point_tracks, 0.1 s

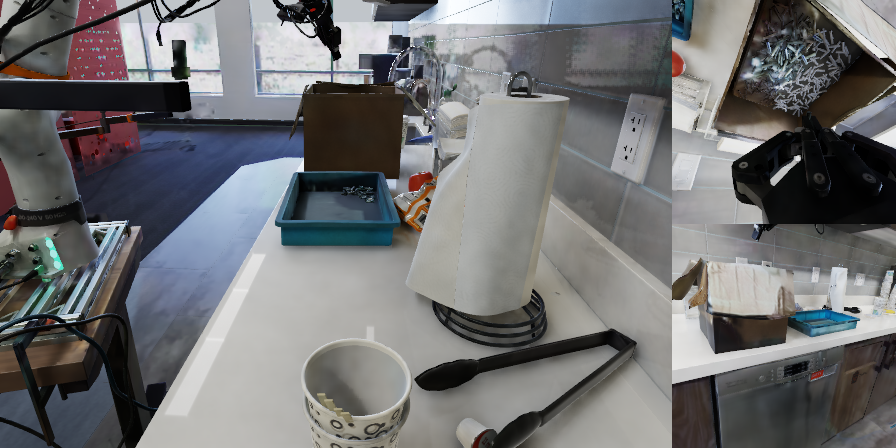R 2 -503 1235, 37 69 62, -47 -44 77, 5. Camera 380, 0 -92 -39
0: (320.8, 14.3, 1.161)
1: (338.5, 55.5, 1.226)
2: (334.6, 54.4, 1.245)

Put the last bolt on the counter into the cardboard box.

0: (321.5, 10.4, 1.158)
1: (341.1, 53.4, 1.206)
2: (331.0, 51.1, 1.256)
